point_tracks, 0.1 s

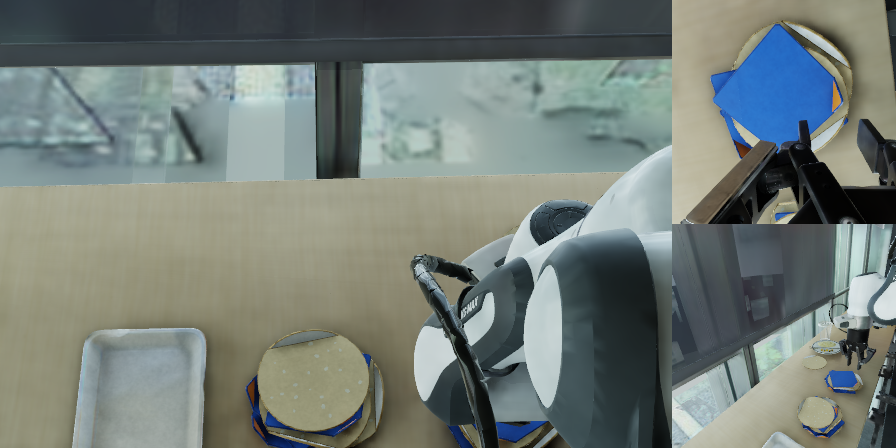R 191 185 1185, 0 54 84, -23 82 -52, 40. Camera 1211, 0 -53 -85
0: (527.7, 345.2, 1.083)
1: (514.9, 369.1, 1.200)
2: (507.0, 418.9, 1.169)

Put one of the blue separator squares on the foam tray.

0: (527.2, 346.0, 1.086)
1: (514.5, 369.7, 1.203)
2: (506.6, 419.7, 1.172)
